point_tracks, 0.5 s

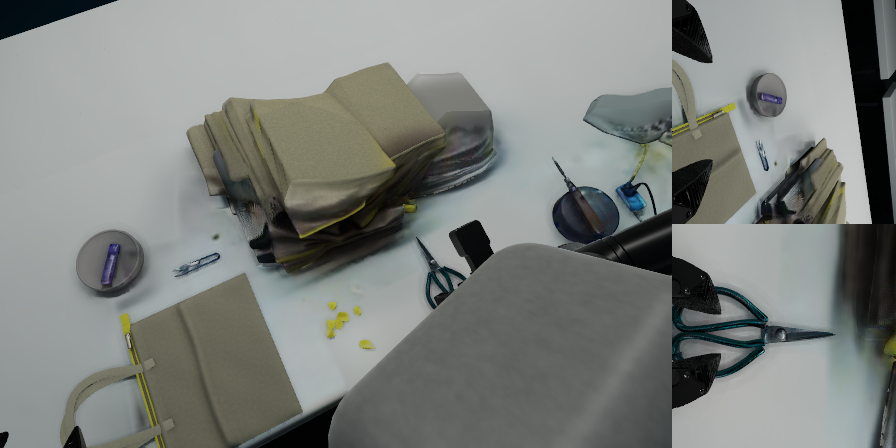R 237 139 845, -11 11 99, 89 -43 15, 40. L -405 280 575, -7 -57 82, 100 -7 3, 92. Camera 860, 0 -34 -94
0: (478.1, 295.1, 0.727)
1: (439.1, 298.4, 0.841)
2: (464.0, 285.1, 0.850)
10: (-7.4, 525.9, 0.478)
11: (86.3, 421.6, 0.577)
12: (3.9, 428.5, 0.574)

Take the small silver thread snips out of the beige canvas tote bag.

0: (501.3, 278.4, 0.659)
1: (455.3, 284.3, 0.773)
2: (482.4, 270.1, 0.782)
10: (26.9, 451.0, 0.528)
11: (115.7, 384.0, 0.636)
12: (54.8, 371.5, 0.635)
